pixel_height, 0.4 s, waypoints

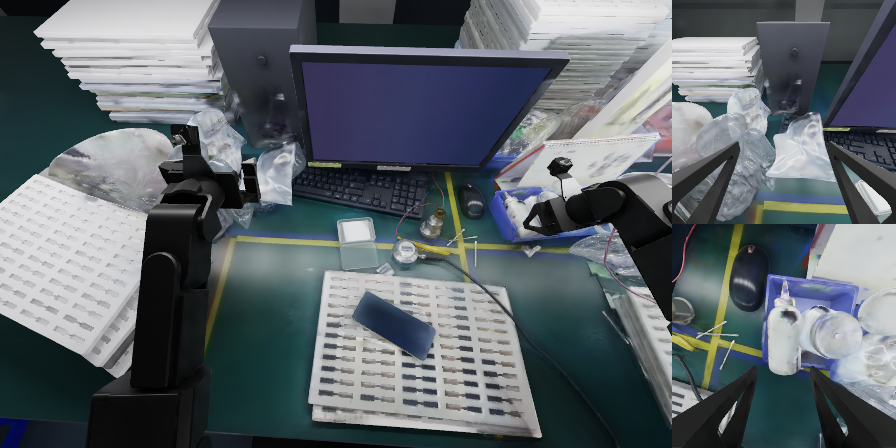R 445 511 296, -7 96 28, 97 0 24, 61. L -201 368 336, 3 33 94, 100 0 -3, 99. Base. Camera 606, 0 87 50, 100 1 0

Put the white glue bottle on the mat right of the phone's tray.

R535233056498501499501 L226164238500500500500 B500500500
